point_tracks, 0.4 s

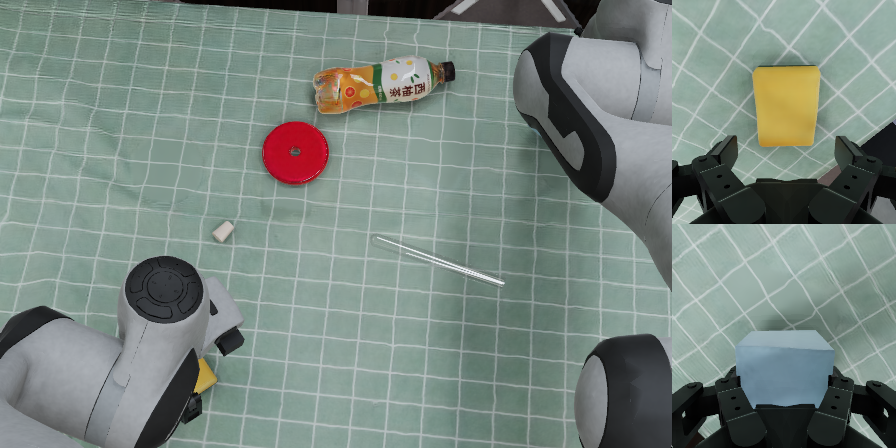R 329 -154 1093, 0 28 96, -64 74 -21, 60. L -222 193 995, -21 41 89, 57 79 -23, 85. Camera 1088, 0 -28 -96
0: (599.8, 73.8, 0.978)
1: (588.9, 93.3, 1.101)
2: (555.4, 134.1, 1.085)
10: (162.2, 350.8, 0.888)
11: (182.8, 411.3, 0.983)
12: (139.7, 342.3, 1.007)

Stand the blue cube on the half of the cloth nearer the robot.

0: (601.2, 75.5, 0.969)
1: (581.7, 105.4, 1.089)
2: (564.8, 126.0, 1.080)
10: (162.1, 350.8, 0.888)
11: (182.7, 411.3, 0.983)
12: (139.7, 342.3, 1.007)
